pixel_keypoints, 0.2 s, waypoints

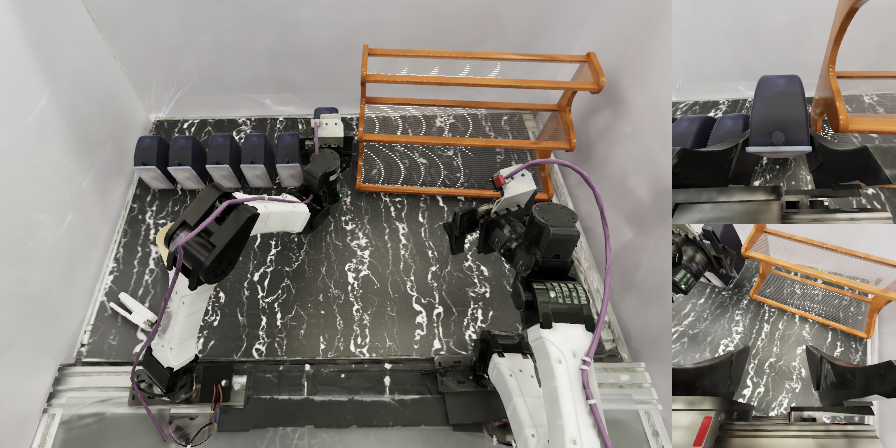R 257 -13 743, -27 -58 77, 95 -27 13, 92. L -23 -199 937, -2 -86 52, 100 -1 1, 61. Camera 849, -2 -51 -86

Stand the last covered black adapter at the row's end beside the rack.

R673552500607503499662478501 L491441512503382512479382513
